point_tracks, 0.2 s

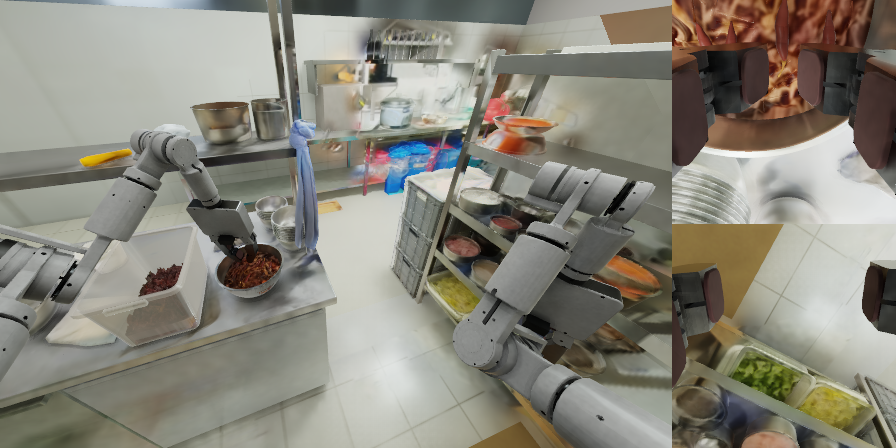R 457 330 605, 2 81 58, -74 -38 55, 101. L -337 129 854, 4 66 75, -99 -7 11, 27. Base. Camera 683, -1 -82 -58
0: (530.0, 323.3, 0.536)
1: (536.4, 365.0, 0.572)
2: (483.3, 333.9, 0.639)
10: (234.0, 238.8, 0.763)
11: (240.0, 257.9, 0.856)
12: (251.9, 258.9, 0.851)
base: (0.000, 0.000, 0.000)

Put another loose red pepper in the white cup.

0: (530.0, 323.2, 0.536)
1: (536.5, 365.0, 0.572)
2: (483.3, 333.9, 0.639)
10: (233.2, 239.8, 0.763)
11: (239.2, 259.2, 0.855)
12: (251.0, 260.1, 0.850)
